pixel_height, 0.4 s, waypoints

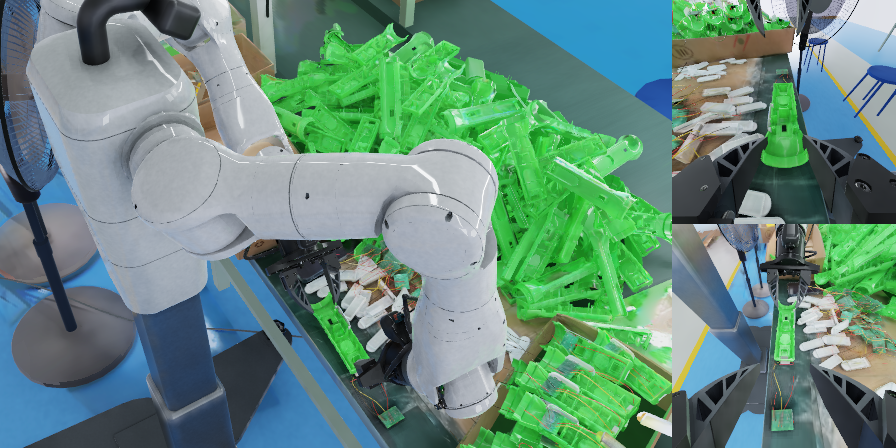R 70 1030 704, -37 71 60, 85 0 53, 59. L -26 1097 872, 38 60 -70, -88 0 -47, 53. Camera 1141, 0 71 70, 100 0 0

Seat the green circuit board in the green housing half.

R379359111500500500501 L323305039499499499460
